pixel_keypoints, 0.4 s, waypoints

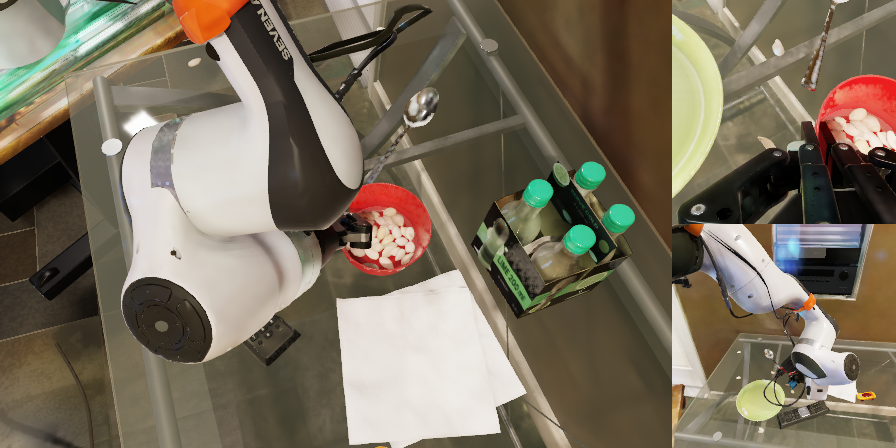R 5 -13 674, 35 -24 91, 94 15 -32, 6. Camera 631, 2 -46 -89

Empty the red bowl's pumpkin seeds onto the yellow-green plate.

R420455401457446425473449428
